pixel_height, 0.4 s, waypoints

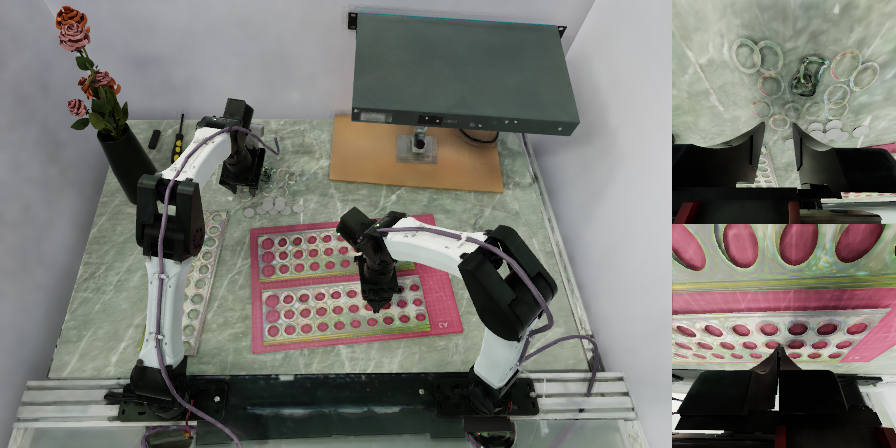R 101 930 361, 0 100 0, 100 0 9, 0. L -214 928 665, 4 95 29, 99 1 -16, 43. Camera 949, 1 85 52, 100 -1 0

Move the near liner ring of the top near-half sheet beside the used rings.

R379307016499500498500 L245178039509501498501
